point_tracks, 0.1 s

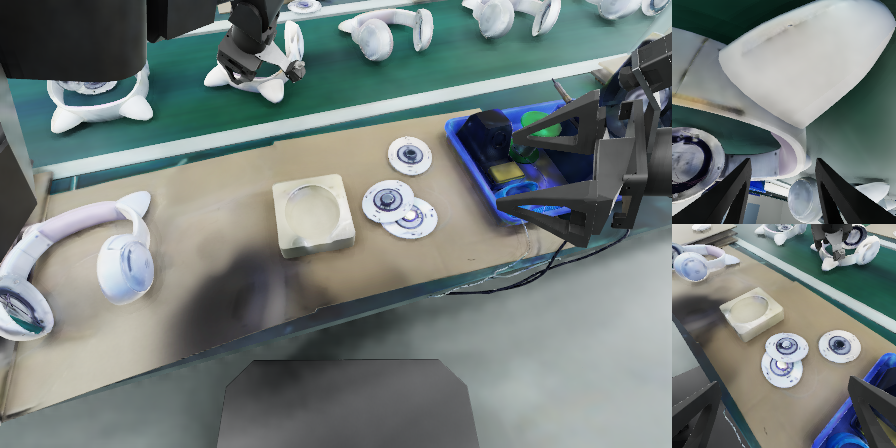R 192 -59 315, -78 -7 62, 43 -78 46, 99. L -188 -305 591, -43 13 89, -35 89 -30, 49. Base. Camera 397, 0 -50 -87
0: (690.1, 161.3, 0.241)
1: (508.7, 211.2, 0.288)
2: (525.7, 132.0, 0.343)
10: (252.4, 26.0, 0.484)
11: (233.5, 82.7, 0.581)
12: (248.8, 57.2, 0.602)
base: (0.000, 0.000, 0.000)

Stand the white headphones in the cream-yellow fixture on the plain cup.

0: (690.1, 161.3, 0.241)
1: (508.7, 211.1, 0.288)
2: (525.7, 132.2, 0.343)
10: (252.5, 31.5, 0.491)
11: (235.8, 88.0, 0.589)
12: (249.8, 63.3, 0.609)
